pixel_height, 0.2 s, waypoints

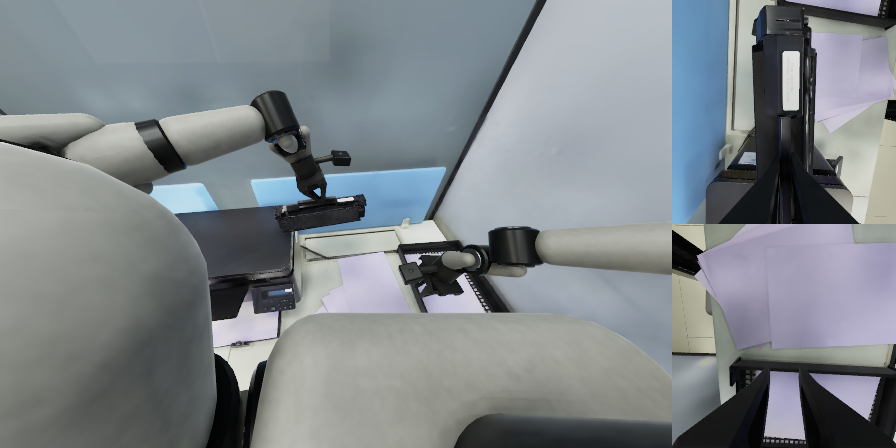R 231 489 224, -24 97 -4, -15 0 99, 26. L -40 330 415, 31 95 4, 23 -3 -97, 10. Base. Camera 692, 0 72 69, 100 0 0

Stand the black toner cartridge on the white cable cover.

R421290202499500500499 L323199362500498500490
